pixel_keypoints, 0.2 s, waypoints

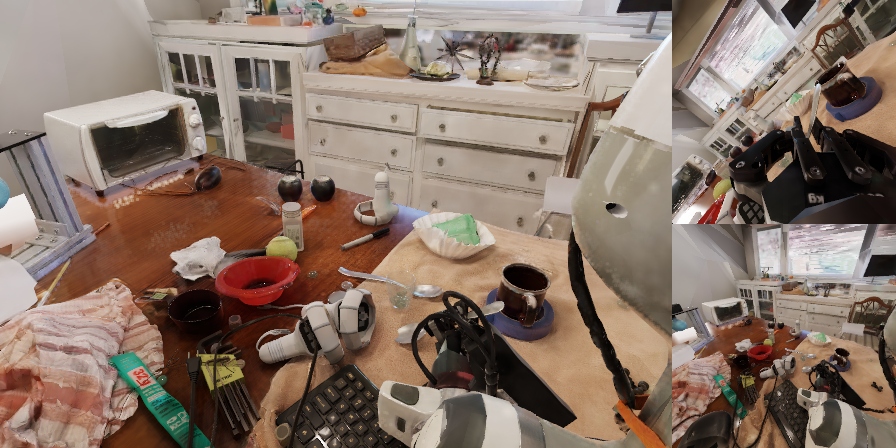R 189 129 594, 31 -49 81, 69 71 16, 16. Camera 512, -1 -86 -51

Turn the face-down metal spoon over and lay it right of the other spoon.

R626727490625618493639641491
